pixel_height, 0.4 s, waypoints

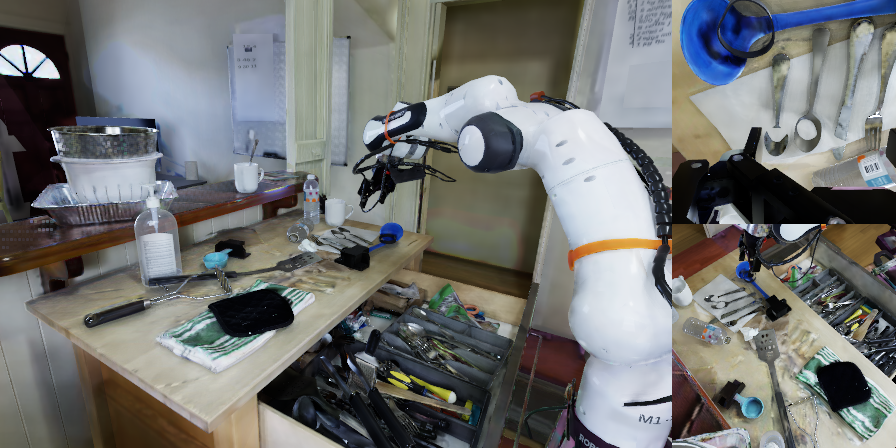R 123 312 1214, -25 93 27, -74 0 -67, 88. Camera 464, 1 30 95, 100 -2 0

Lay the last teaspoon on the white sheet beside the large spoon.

R371205152501500500500
